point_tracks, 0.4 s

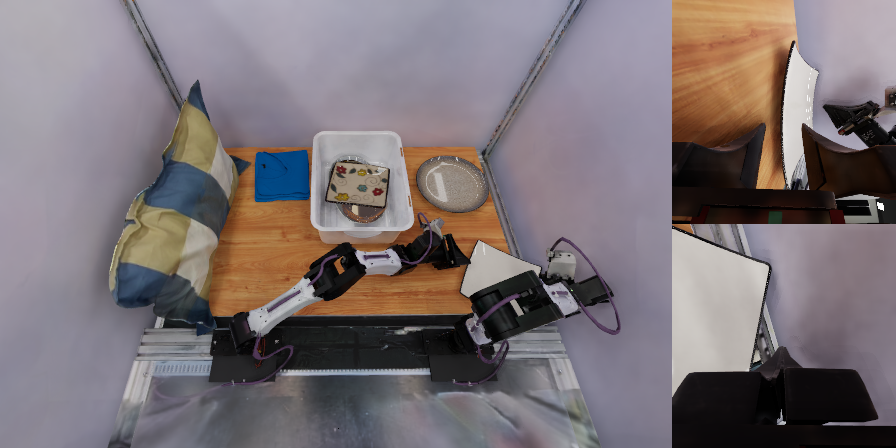R 641 211 928, 44 -10 89, 90 2 -44, 0. L 409 122 1015, 92 -5 40, 37 -31 -88, 44. Camera 963, 1 -51 -86
0: (559.1, 308.6, 0.821)
1: (547.0, 294.4, 0.932)
2: (555.0, 295.2, 0.923)
10: (432.3, 265.0, 0.967)
11: (468.7, 259.3, 0.987)
12: (454.5, 263.3, 1.043)

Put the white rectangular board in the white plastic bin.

0: (557.0, 308.6, 0.824)
1: (543.0, 294.1, 0.938)
2: (550.9, 294.7, 0.930)
10: (431.2, 265.6, 0.971)
11: (467.1, 260.7, 0.994)
12: (452.7, 264.5, 1.049)
